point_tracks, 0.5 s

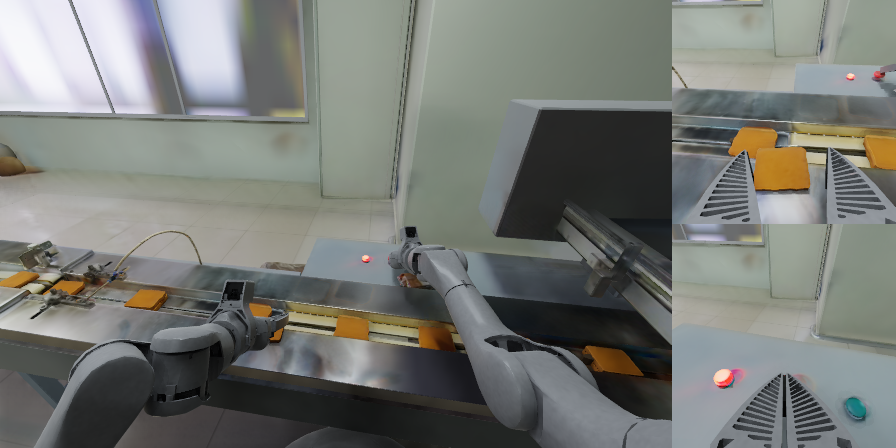R 213 112 983, -4 7 100, 100 -4 5, 0. L -173 225 656, 4 17 98, 100 2 -4, 98. Base. Camera 640, 0 -86 -50
0: (404.5, 256.8, 0.864)
1: (392.0, 255.1, 0.983)
2: (397.5, 254.9, 0.984)
10: (246.6, 327.2, 0.538)
11: (288.7, 317.8, 0.653)
12: (240.7, 316.2, 0.658)
base: (0.000, 0.000, 0.000)

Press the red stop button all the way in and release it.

0: (404.2, 257.3, 0.866)
1: (391.7, 255.3, 0.985)
2: (397.2, 255.0, 0.986)
10: (246.7, 327.2, 0.538)
11: (288.9, 317.8, 0.653)
12: (240.5, 316.2, 0.658)
